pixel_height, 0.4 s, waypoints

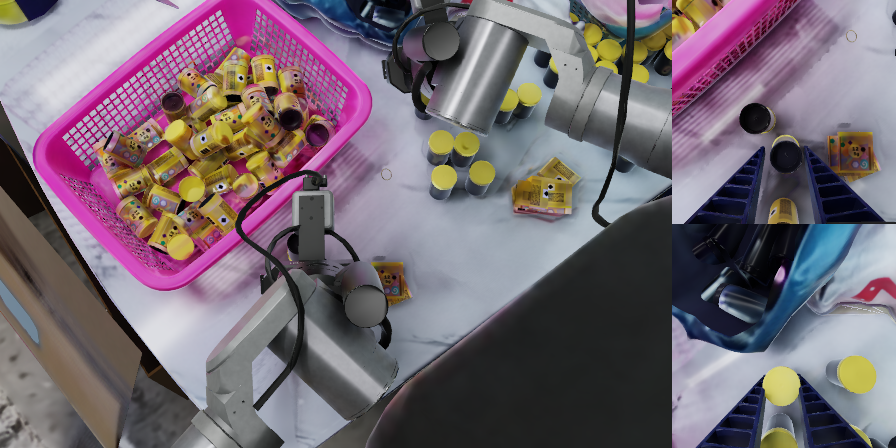R 113 865 525, -12 82 57, 98 0 21, 31. L -18 861 241, -1 86 50, 100 0 3, 40. Camera 899, 0 94 33, 100 0 0

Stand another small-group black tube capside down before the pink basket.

R427041105483509513488 L318262088507497480501
